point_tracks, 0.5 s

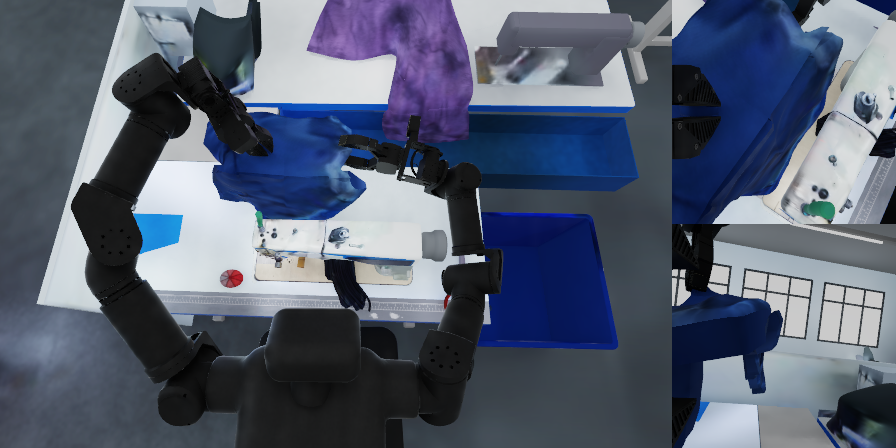R -5 -200 997, -97 -21 10, 5 22 97, 108. L -173 -185 916, 33 22 92, -82 55 16, 10. Camera 1209, -1 -31 -95
0: (378.6, 157.3, 0.985)
1: (332.8, 138.0, 0.935)
2: (335.5, 158.1, 1.059)
10: (237.2, 125.5, 0.805)
11: (260.5, 151.7, 0.918)
12: (270.1, 144.6, 0.913)

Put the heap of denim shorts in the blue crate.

0: (375.4, 156.8, 0.986)
1: (329.9, 141.0, 0.955)
2: (332.1, 154.8, 1.041)
10: (237.1, 125.6, 0.806)
11: (262.0, 150.6, 0.917)
12: (268.4, 145.8, 0.914)
